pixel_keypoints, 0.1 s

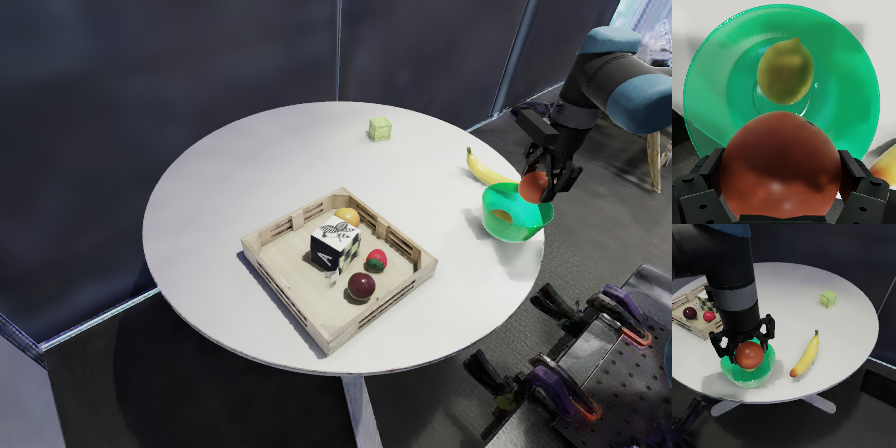R 428 -81 769, -2 72 70, -15 -69 71, 66. Camera 606, 1 -71 -70

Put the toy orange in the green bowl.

R723373505704457523693437487
